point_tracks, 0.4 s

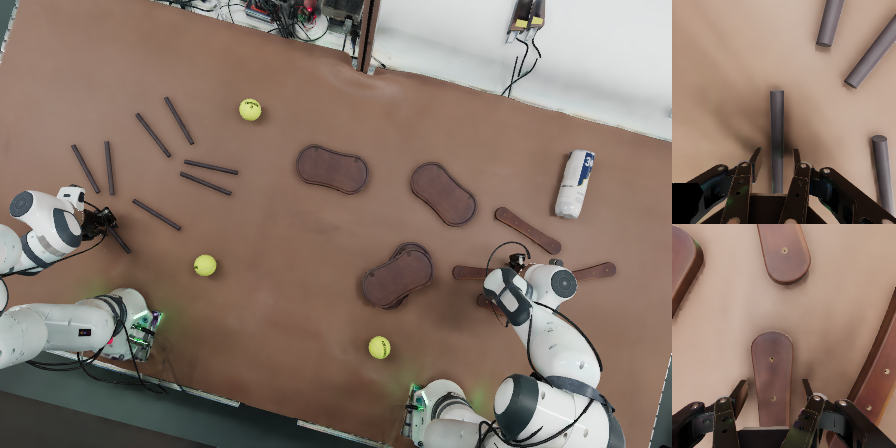R 557 167 1417, 0 6 100, -4 100 -6, 62. L -735 16 1416, 11 19 98, 76 -64 4, 36. Camera 1436, 1 -6 -100
0: (523.8, 278.1, 1.297)
1: (508.0, 262.9, 1.419)
2: (507.6, 288.3, 1.415)
10: (84.5, 221.7, 1.299)
11: (116.2, 223.4, 1.417)
12: (102.6, 234.5, 1.415)

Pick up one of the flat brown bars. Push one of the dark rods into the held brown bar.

0: (523.8, 278.1, 1.297)
1: (507.9, 269.1, 1.418)
2: (507.6, 282.2, 1.416)
10: (84.5, 221.7, 1.299)
11: (111.8, 226.9, 1.416)
12: (107.0, 230.9, 1.416)
